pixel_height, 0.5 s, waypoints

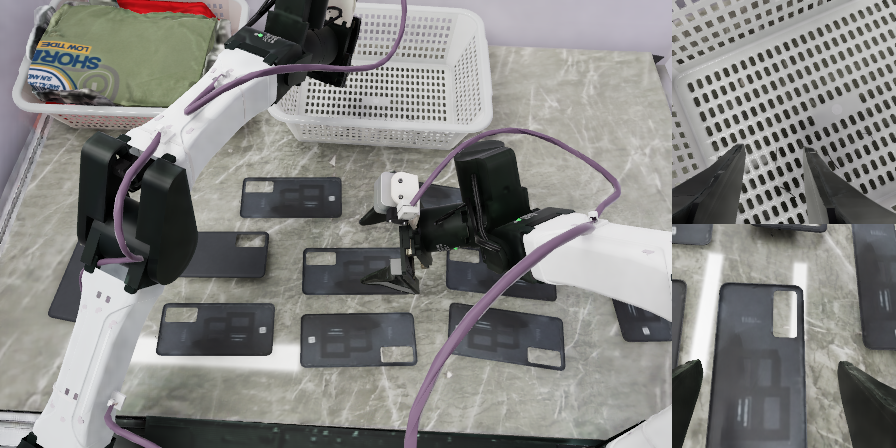R 49 628 285, -93 37 3, -1 -9 100, 86. L 4 591 596, 39 56 73, 88 -1 -47, 38. Camera 702, 0 89 46, 100 0 0

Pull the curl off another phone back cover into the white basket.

R365239087507498505501 L338061111499498501520
